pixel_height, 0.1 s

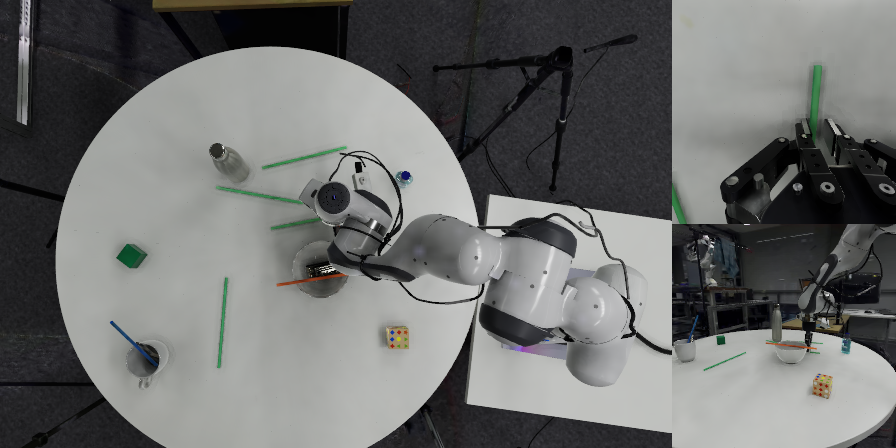R -1 1373 142, 1 100 0, 20 0 -98, 21. Camera 1389, 0 100 9, 100 0 0

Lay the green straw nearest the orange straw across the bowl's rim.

R334216013500499501499
